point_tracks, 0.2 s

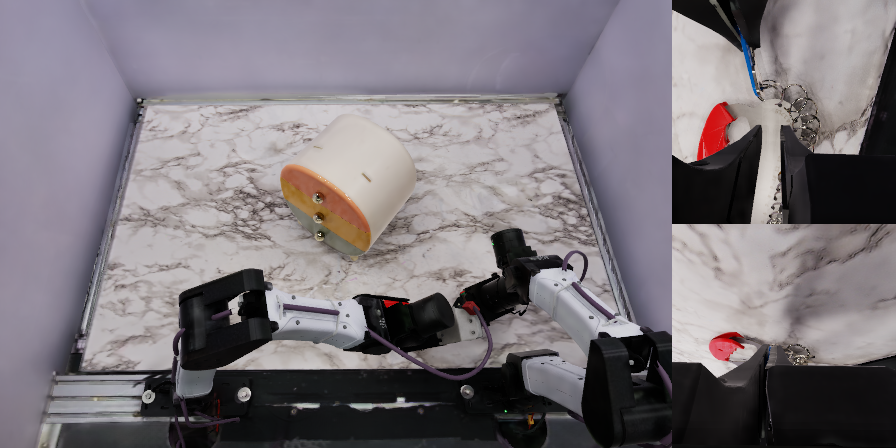R 239 185 967, -32 40 86, 38 88 -27, 3. L 169 211 944, 59 14 79, 17 94 -29, 17. Camera 965, 0 -49 -87
0: (488.4, 299.8, 0.864)
1: (450.9, 309.9, 0.971)
2: (456.0, 320.7, 0.964)
10: (390.8, 333.2, 0.849)
11: (423.3, 339.9, 0.939)
12: (419.2, 321.2, 0.950)

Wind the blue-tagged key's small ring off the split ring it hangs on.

0: (488.1, 301.3, 0.863)
1: (450.4, 312.9, 0.968)
2: (454.9, 322.1, 0.963)
10: (390.8, 331.5, 0.848)
11: (423.9, 339.0, 0.937)
12: (419.8, 319.8, 0.948)
